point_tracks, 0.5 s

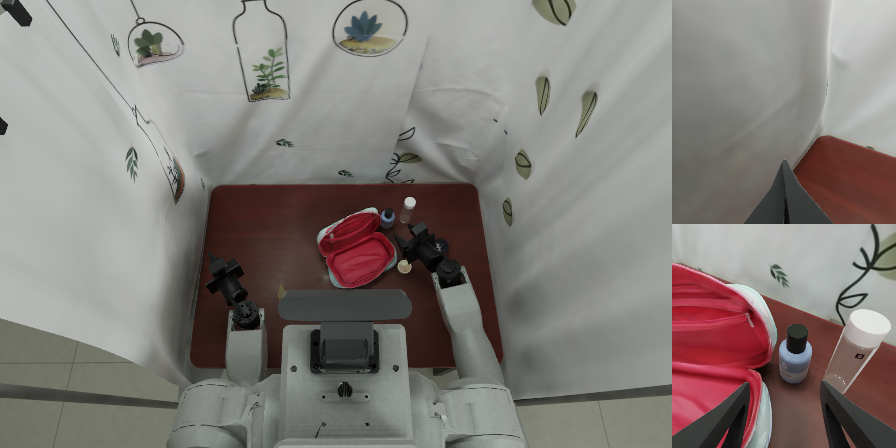R 209 26 1340, -51 -56 65, 83 -51 22, 52. L -351 88 1203, -57 -71 40, 82 -51 27, 0. Camera 1346, -1 -41 -91
0: (428.3, 255.5, 1.261)
1: (393.8, 238.3, 1.332)
2: (412.3, 226.3, 1.347)
10: (231.1, 288.6, 1.155)
11: (213.9, 253.5, 1.206)
12: (207.5, 257.3, 1.200)

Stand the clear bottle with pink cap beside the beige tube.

0: (436.9, 239.7, 1.301)
1: (404.8, 220.5, 1.372)
2: (425.4, 210.6, 1.386)
